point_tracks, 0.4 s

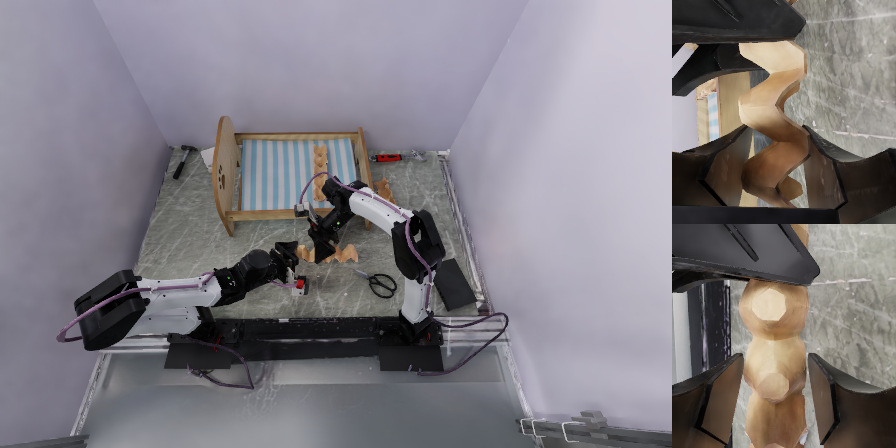R -61 89 949, -70 66 29, -9 -48 87, 55. L -125 83 949, 71 -27 65, -11 87 48, 43. Camera 974, 6 -51 -86
0: (343.8, 227.6, 0.914)
1: (316.6, 260.3, 0.916)
2: (315.7, 246.4, 0.982)
10: (261.1, 265.1, 0.871)
11: (294.7, 259.6, 0.964)
12: (295.6, 242.7, 0.934)

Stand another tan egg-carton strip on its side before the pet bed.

0: (343.9, 224.5, 0.910)
1: (316.8, 259.0, 0.905)
2: (315.7, 242.5, 0.984)
10: (261.0, 265.3, 0.871)
11: (294.5, 259.6, 0.964)
12: (295.5, 243.2, 0.935)
